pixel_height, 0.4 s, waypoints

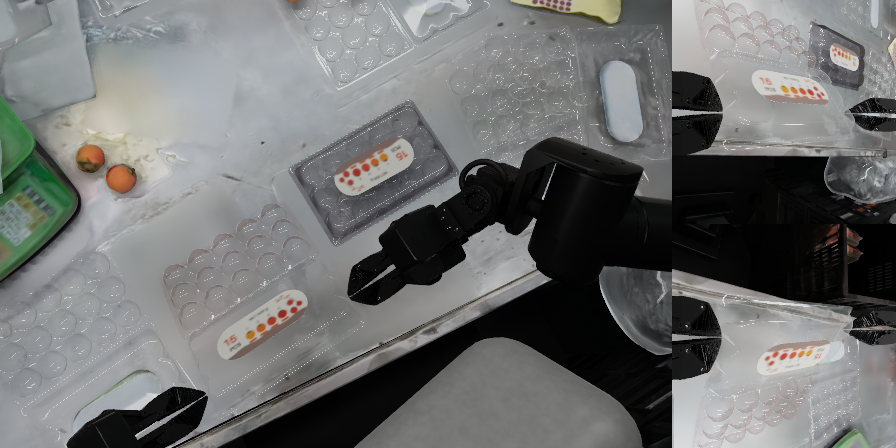R 26 857 82, -59 73 -35, -52 0 86, 0. L -176 857 -54, 57 73 39, 57 0 -83, 0. Camera 1025, 0 98 20, 100 0 0

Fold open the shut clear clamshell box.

R350296198490497498500 L200396196493502493500
